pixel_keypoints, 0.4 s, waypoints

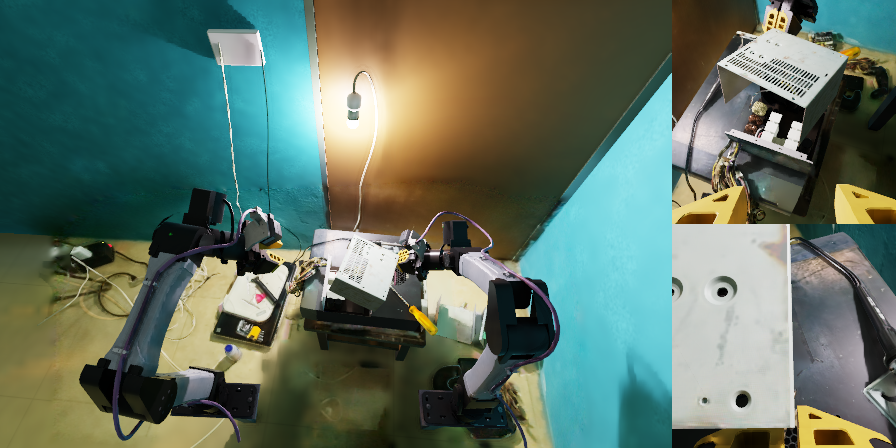R 176 105 1004, -81 8 58, 35 -73 59, 1. L -128 63 778, 79 17 58, 23 80 -55, 33. Camera 999, 1 -55 -83

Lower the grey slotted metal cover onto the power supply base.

R595547515555555513555549507 L390533498445560498441526502
